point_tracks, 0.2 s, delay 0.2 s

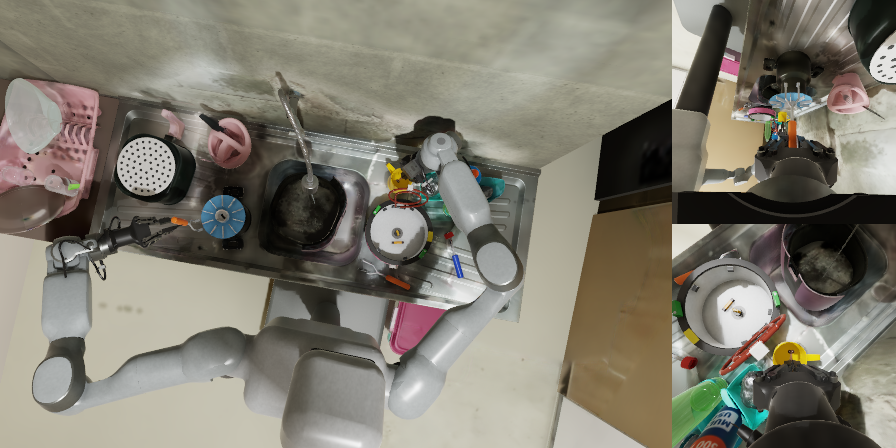R 225 -158 1421, -15 12 98, -62 -78 0, 4. L -455 -4 1223, 87 -27 41, -33 -94 9, 18. Camera 1490, 0 -9 -100
0: (414.9, 167.7, 1.303)
1: (405.2, 179.7, 1.421)
2: (400.7, 174.0, 1.421)
10: (134.2, 234.2, 1.174)
11: (176.6, 216.4, 1.225)
12: (180.5, 228.7, 1.221)

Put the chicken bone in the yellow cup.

0: (410.3, 172.0, 1.348)
1: (401.1, 183.0, 1.465)
2: (397.5, 178.5, 1.466)
10: (134.2, 234.2, 1.174)
11: (177.3, 218.6, 1.224)
12: (179.8, 226.5, 1.222)
